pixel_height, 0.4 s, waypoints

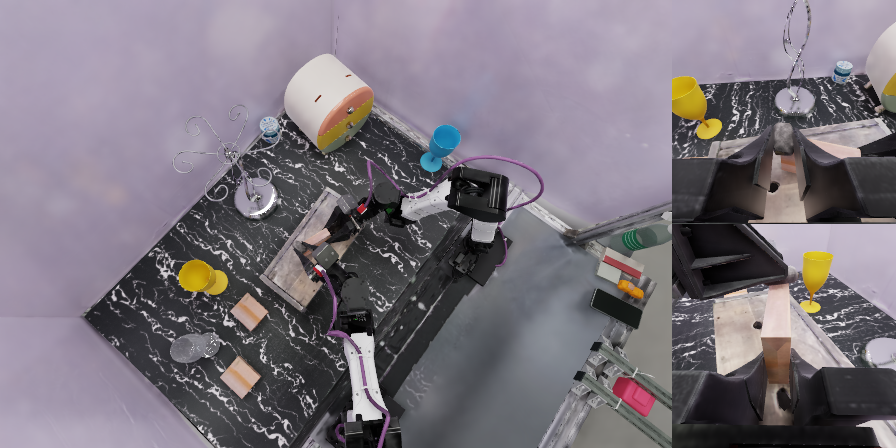R -24 889 218, -84 -8 -54, -54 0 84, 21. L -76 819 178, -73 0 68, 68 0 73, 22. Camera 1056, 1 96 28, 100 -1 0

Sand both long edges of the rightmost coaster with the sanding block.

R323239167500499499479 L317239221495532497478
